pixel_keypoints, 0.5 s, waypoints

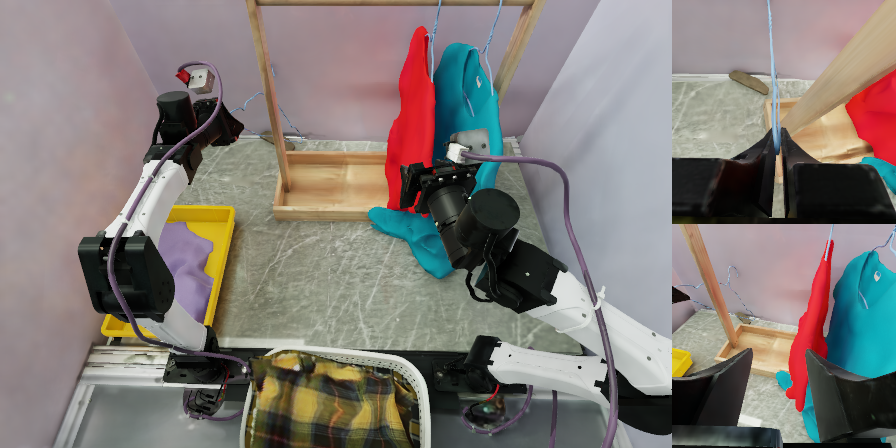R 146 -98 616, -20 -85 50, 98 -17 9, 60. L -236 -237 872, 31 -60 73, 93 2 -38, 3. Camera 884, -2 -56 -83

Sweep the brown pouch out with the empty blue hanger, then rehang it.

R610504500561420500609409501 L381383528411359538405360534
